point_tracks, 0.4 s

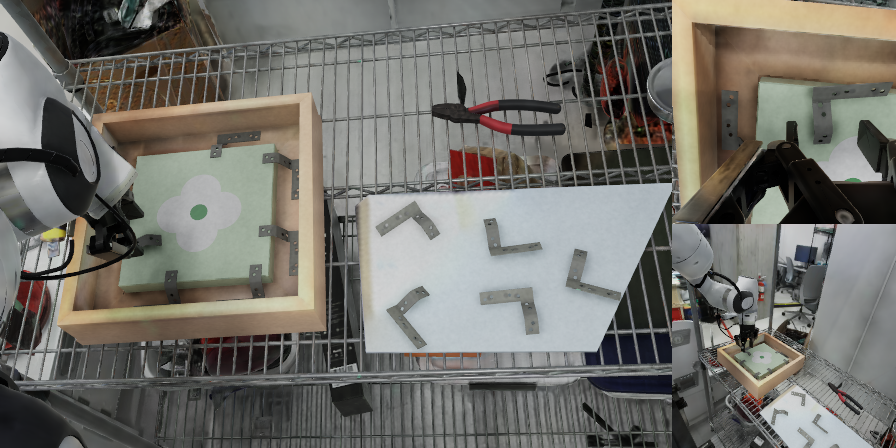R -256 11 934, 15 45 88, -12 -87 47, 50. Camera 866, -16 -45 -88
0: (91.4, 184.8, 0.829)
1: (133.0, 257.3, 0.918)
2: (133.7, 208.3, 0.951)

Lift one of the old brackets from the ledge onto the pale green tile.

0: (97.0, 192.4, 0.841)
1: (141.0, 262.2, 0.930)
2: (139.4, 214.0, 0.963)
